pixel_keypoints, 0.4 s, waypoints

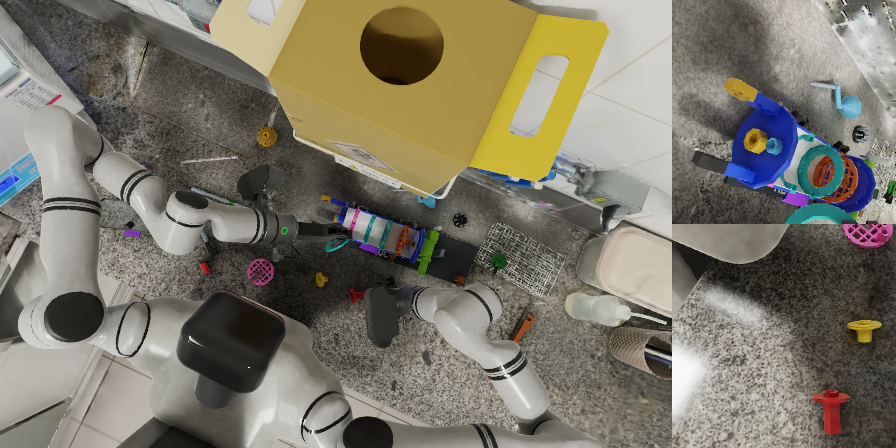R 95 162 842, -30 12 95, -7 -99 11, 30. L 17 23 767, 73 9 68, 68 -20 -71, 10. Camera 933, 0 -11 -99

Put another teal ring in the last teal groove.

R567614500543627499541589500 L480505536528502537522510524
